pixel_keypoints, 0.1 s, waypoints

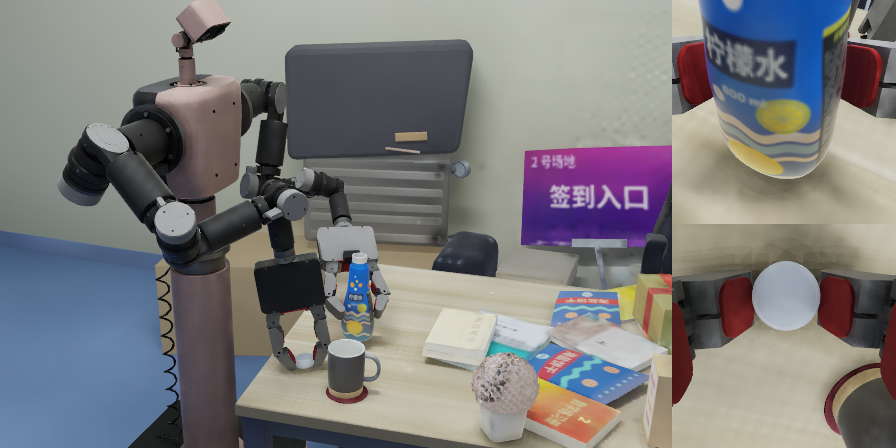R -73 320 1801, 14 92 36, 99 -16 2, 32. L 55 215 1862, 13 74 -65, -99 5 -14, 53. Camera 931, 0 -94 -34

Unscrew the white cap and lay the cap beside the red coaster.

R460640500458711500478707500 L516575500518635501528634498
